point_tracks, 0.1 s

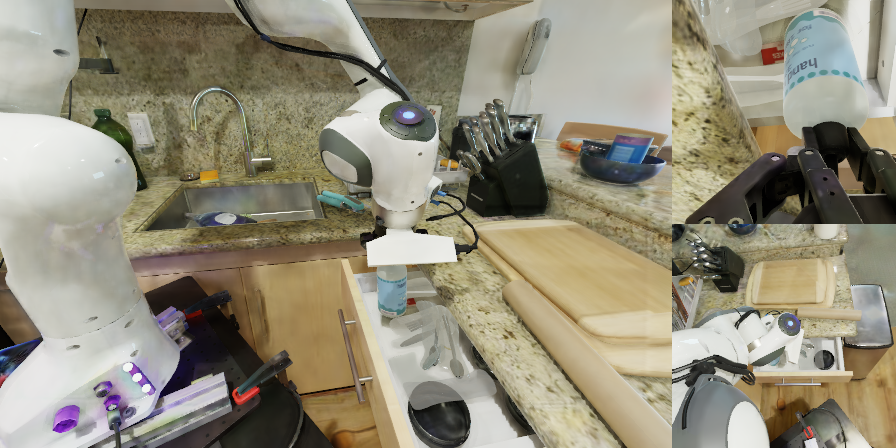R 123 75 608, 10 59 80, -99 6 8, 27. Camera 368, 0 -89 -46
0: (395.7, 226.4, 0.512)
1: (402.7, 257.5, 0.606)
2: (381.1, 258.5, 0.610)

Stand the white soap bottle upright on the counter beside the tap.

0: (394.4, 226.0, 0.513)
1: (395.3, 257.3, 0.609)
2: (386.2, 257.8, 0.610)
